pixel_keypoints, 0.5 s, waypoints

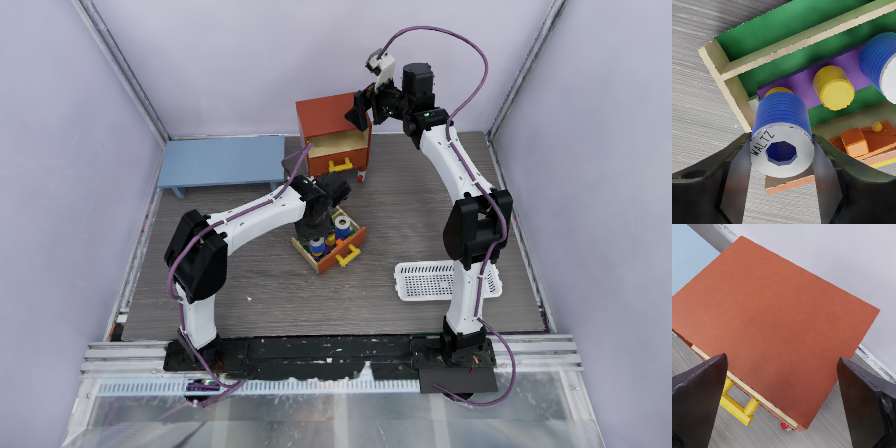R 59 -300 902, -72 -42 56, 67 -65 36, 76. L -55 34 946, -9 18 98, 95 -29 14, 43. Camera 929, -1 -51 -86

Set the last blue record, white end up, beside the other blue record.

R561343500510341498536310501 L482510513485519508477522515
